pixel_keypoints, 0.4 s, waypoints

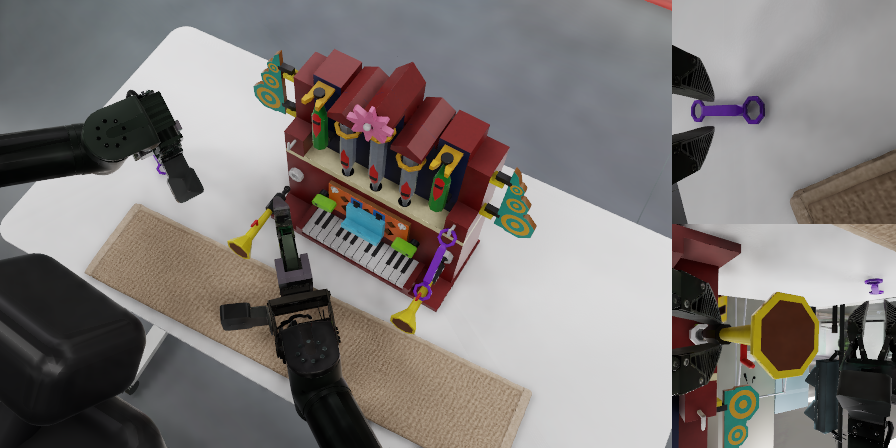R -97 -34 1287, -21 -86 47, 0 -48 -88, 18. L -345 -144 1410, -27 5 96, -85 46 -26, 26. Camera 1204, 0 -49 -87

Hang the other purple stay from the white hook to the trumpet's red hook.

R457563500445476496443465504 L320374525306398523330380524
